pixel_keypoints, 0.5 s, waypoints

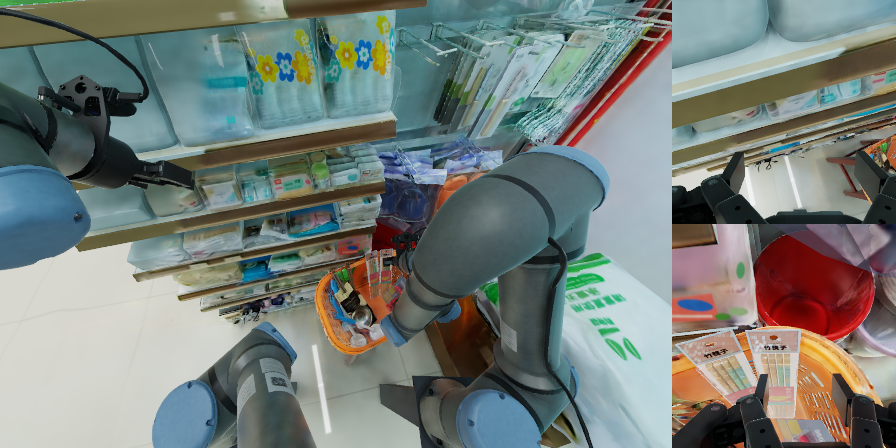R 237 140 899, 0 9 100, 99 -10 1, 54. L -331 -78 454, 1 9 100, 100 3 -2, 87. Camera 1602, -1 -56 -83

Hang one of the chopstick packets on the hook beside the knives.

R561564524543561522564557520 L276410500363443500308441500
